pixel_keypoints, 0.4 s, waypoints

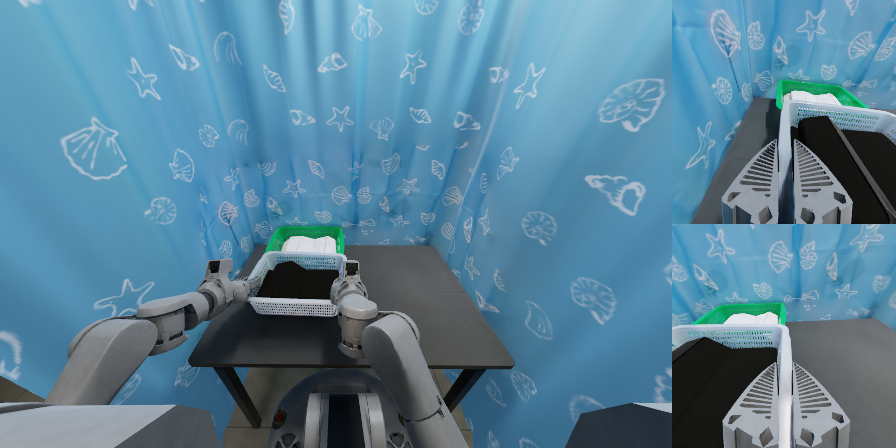R 32 201 688, -2 6 100, 100 4 2, 24. L -292 196 689, 7 5 100, 99 -9 -7, 25. Base. Camera 656, 0 -86 -51

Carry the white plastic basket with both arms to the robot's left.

R505601502500586502506586501 L392597502416583503410584501 B500500500
